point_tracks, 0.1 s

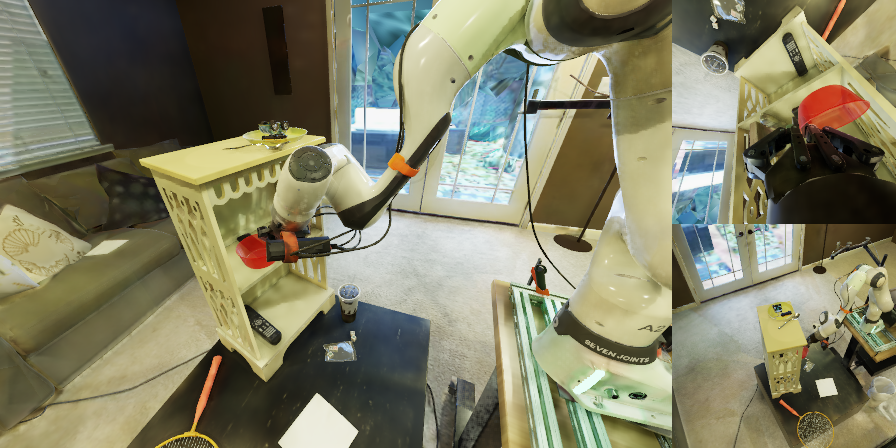R -155 51 683, -33 42 84, -92 5 -39, 6. Camera 902, -4 -86 -52
0: (287.1, 223.9, 0.582)
1: (284.7, 242.0, 0.688)
2: (275.2, 242.7, 0.678)

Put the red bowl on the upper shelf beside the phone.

0: (276.2, 230.7, 0.611)
1: (273.3, 246.9, 0.715)
2: (266.2, 247.4, 0.707)
